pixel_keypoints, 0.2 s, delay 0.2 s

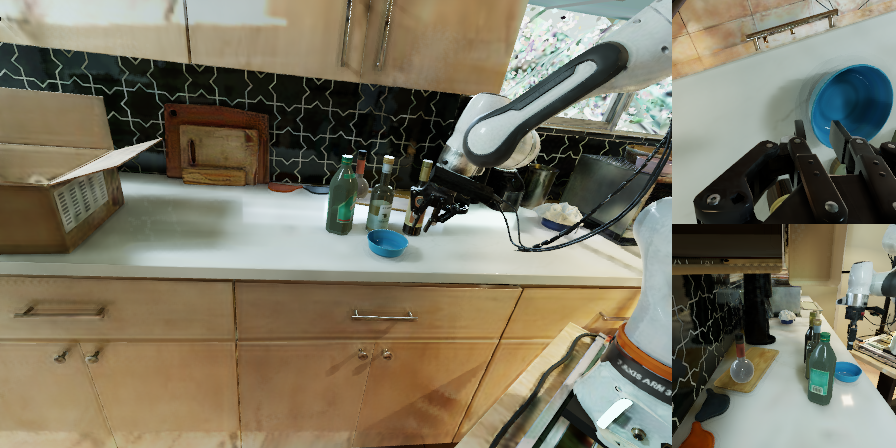R 229 3 823, -33 82 47, -93 -38 1, 30. Camera 445, 10 -89 -44

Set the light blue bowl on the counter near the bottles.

R616436459601503460581490460
